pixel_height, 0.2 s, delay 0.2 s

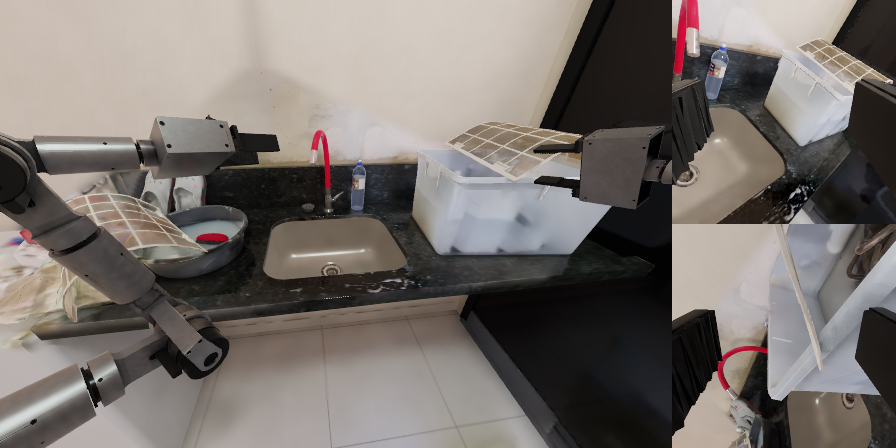R 505 147 549, -36 20 91, 40 92 -4, 71. L -143 96 442, 68 13 72, 69 -44 -58, 72. Base. Camera 477, 0 50 87, 100 -1 0

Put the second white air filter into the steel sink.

R544165330500500500501 L250173332503480532501 B500500500
